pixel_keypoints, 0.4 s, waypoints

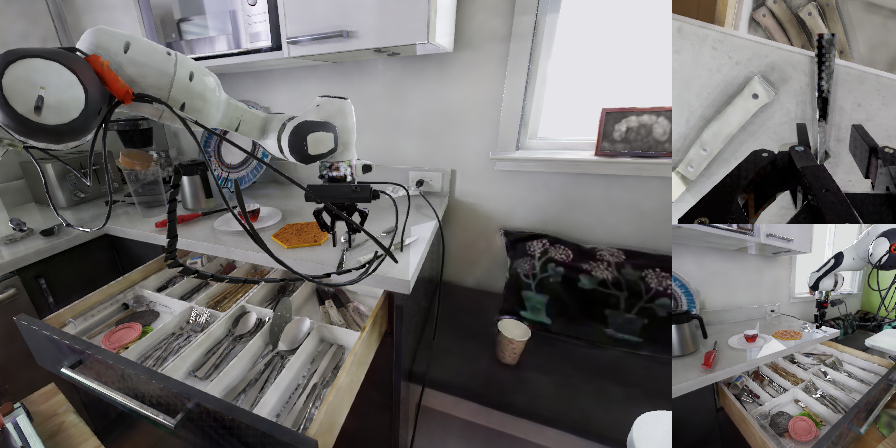R 17 46 836, 6 91 42, -98 -2 19, 36. Camera 412, -6 -92 -39

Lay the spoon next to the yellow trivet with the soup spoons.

R505479531519542529495541528
